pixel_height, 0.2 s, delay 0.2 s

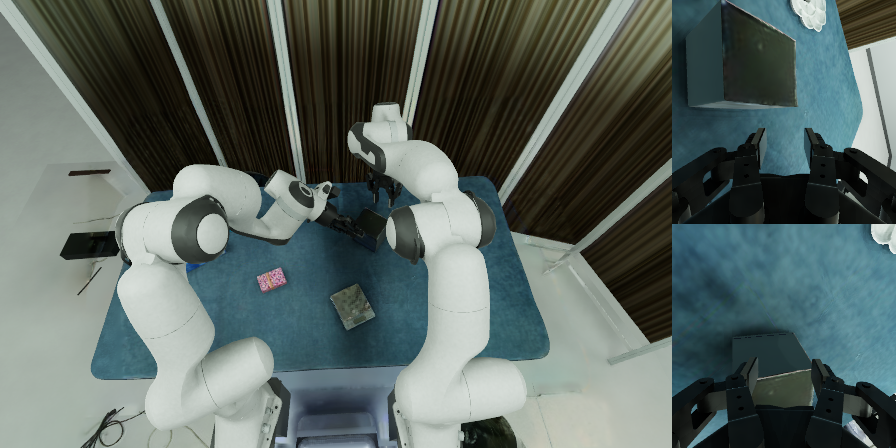R 148 985 743, 3 91 -41, 78 -28 -56, 50. L 45 985 612, 75 64 -17, 54 -74 -40, 36. Camera 1119, -1 84 55, 100 2 0

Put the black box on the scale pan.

R381211086501499500501 L356238084499499499501
